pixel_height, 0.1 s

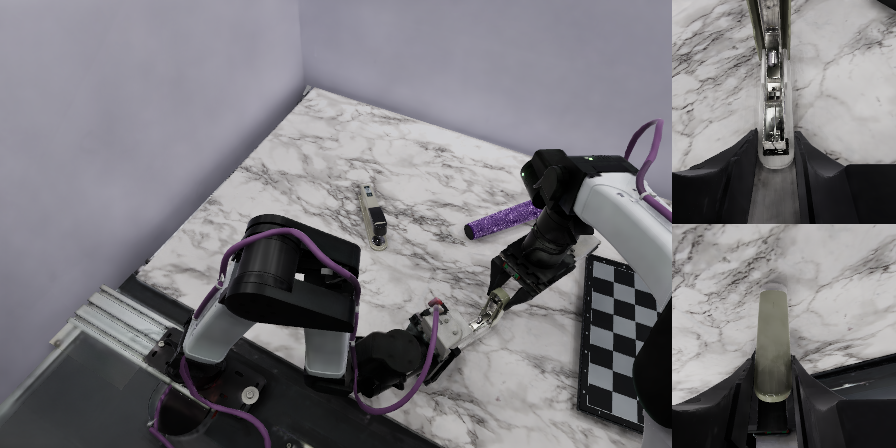R 269 624 337, -4 100 -4, 54 -1 -84, 29. L 191 707 292, 85 23 47, 48 2 -88, 29. Camera 726, 0 79 61, 100 1 0

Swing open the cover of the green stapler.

R512289090502503495496 L450343019500500500471
